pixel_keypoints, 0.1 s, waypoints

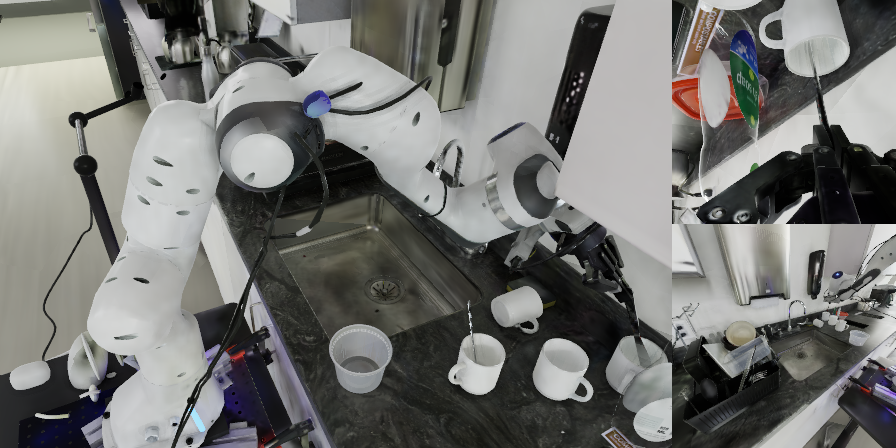R 487 117 804, 63 77 13, 54 -55 64, 4. Camera 780, 0 -81 -59

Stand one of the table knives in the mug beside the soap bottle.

R741532507778616512781605508
